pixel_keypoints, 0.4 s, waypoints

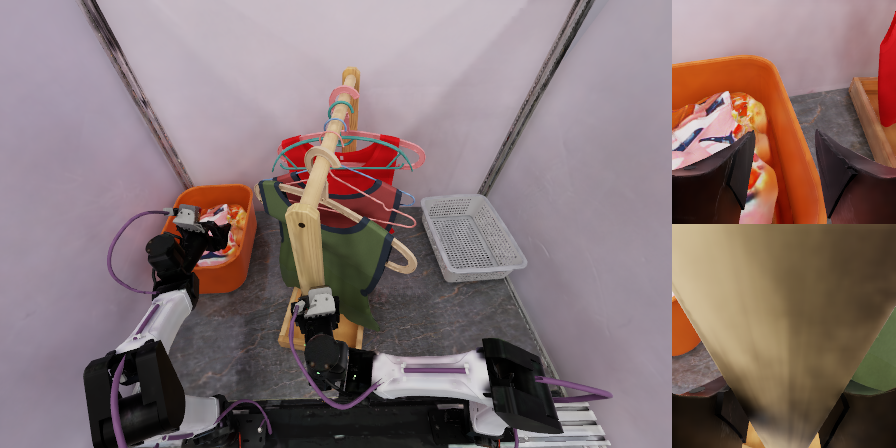R -52 164 638, -16 -74 66, 99 -12 10, 45. L -340 2 783, 19 -74 65, 98 12 -14, 51. Camera 848, -2 -66 -75

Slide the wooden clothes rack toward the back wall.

R467715448443638448468626455 L362552500395503499371499501
